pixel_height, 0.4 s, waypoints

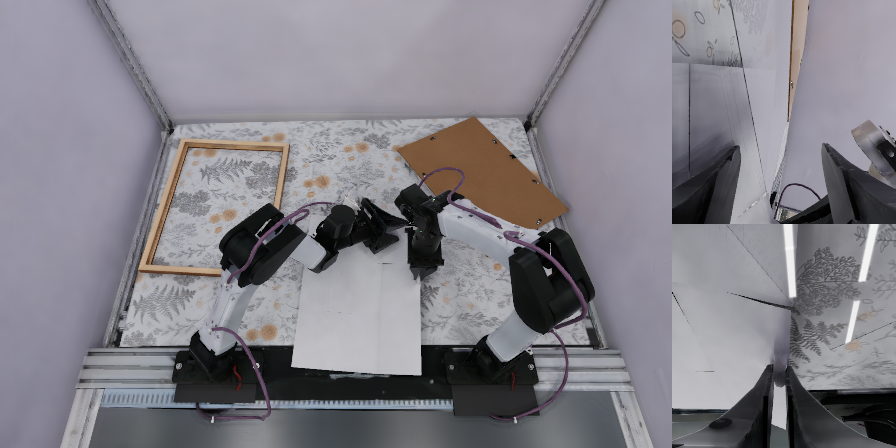R 180 898 366, 0 100 1, 100 0 -8, 9. L 140 906 490, 83 27 49, 22 -96 15, 63. Camera 959, -2 87 49, 100 2 0

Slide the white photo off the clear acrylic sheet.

R420276061497500500491 L404221060505498493502
